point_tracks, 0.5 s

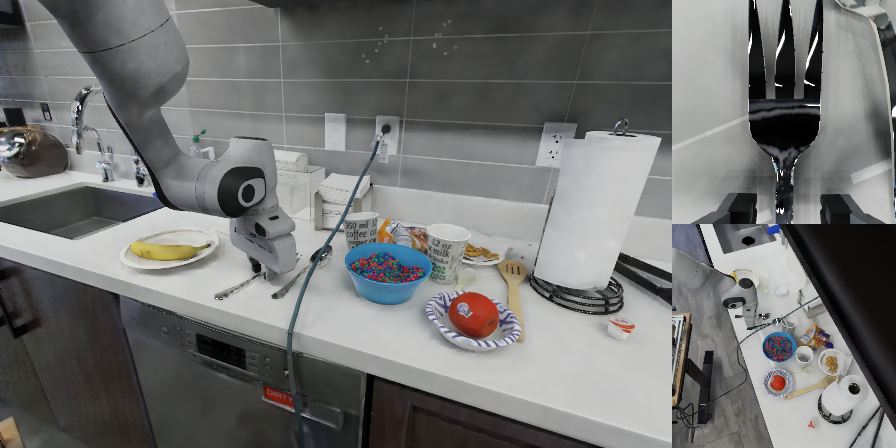R -161 103 739, -1 92 38, 71 28 -65, 34. Camera 400, 1 -92 -38
0: (258.0, 220.1, 0.694)
1: (255.6, 266.7, 0.757)
2: (269.6, 275.8, 0.722)

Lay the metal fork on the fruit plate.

0: (258.8, 222.8, 0.698)
1: (255.8, 268.7, 0.762)
2: (270.4, 278.3, 0.726)
